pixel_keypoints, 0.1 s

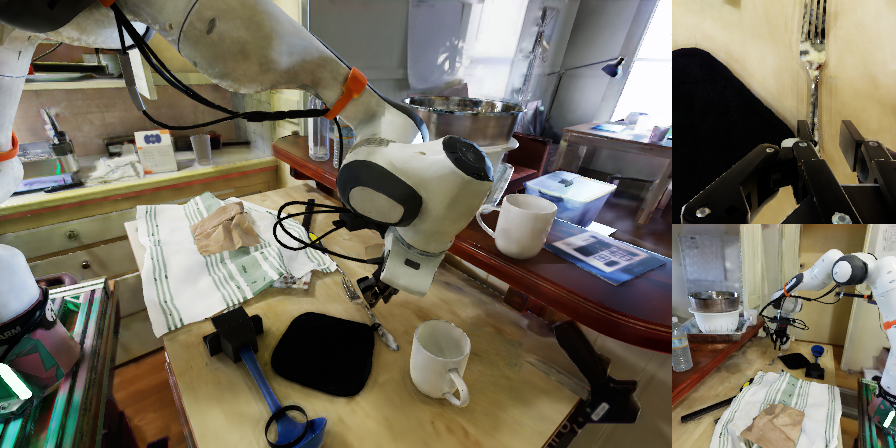R 81 141 625, -20 63 75, 89 -19 40, 28. Camera 483, 3 -88 -47

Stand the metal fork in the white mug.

R563568523532621522550612518
